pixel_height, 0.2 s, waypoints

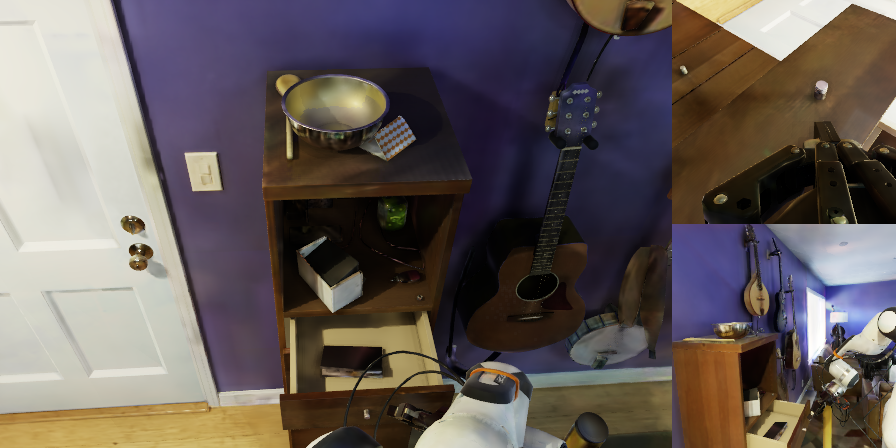R 125 1024 545, -66 52 53, -64 -76 -5, 0. Camera 1212, 1 69 73, 100 -1 0

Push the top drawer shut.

R394413184500501499500
